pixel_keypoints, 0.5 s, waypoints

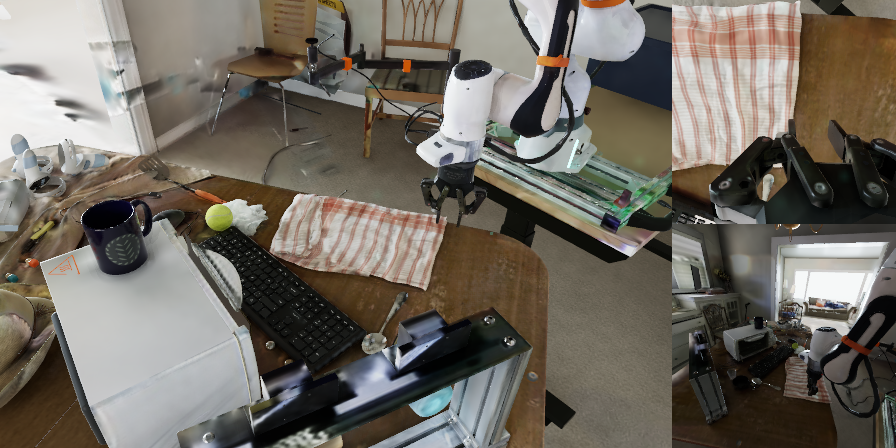R 249 -10 1157, 0 79 61, 95 19 -24, 42. Camera 791, 1 -80 -60

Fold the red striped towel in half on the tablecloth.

R604479546586539541609546544
